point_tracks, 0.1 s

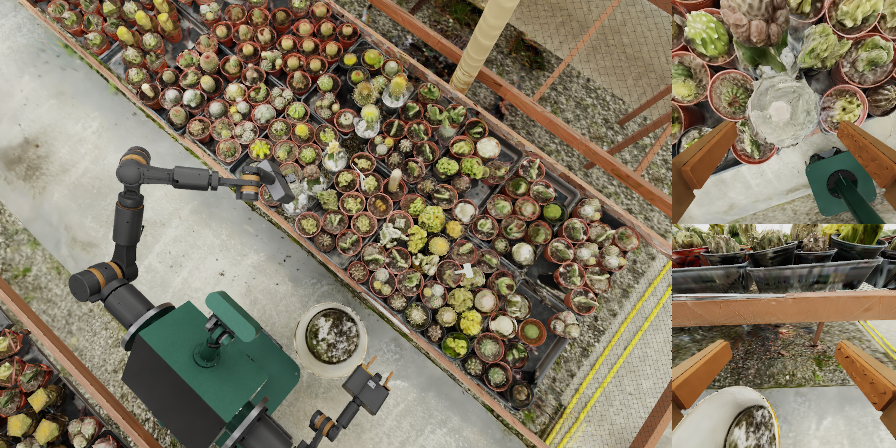R 167 515 1395, 62 -59 52, 74 66 -14, 72. L -170 -128 1375, 27 9 96, 48 85 -22, 72. Camera 2204, 0 -24 -97
0: (362.9, 393.8, 1.332)
1: (372.7, 357.7, 1.401)
2: (392.0, 375.8, 1.388)
10: (274.1, 181.5, 1.260)
11: (294.3, 199.0, 1.365)
12: (282.5, 177.5, 1.385)

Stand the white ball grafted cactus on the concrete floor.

0: (362.7, 393.3, 1.332)
1: (372.6, 357.3, 1.401)
2: (391.7, 375.1, 1.388)
10: (276.2, 183.0, 1.279)
11: (295.7, 199.9, 1.384)
12: (284.2, 179.0, 1.404)
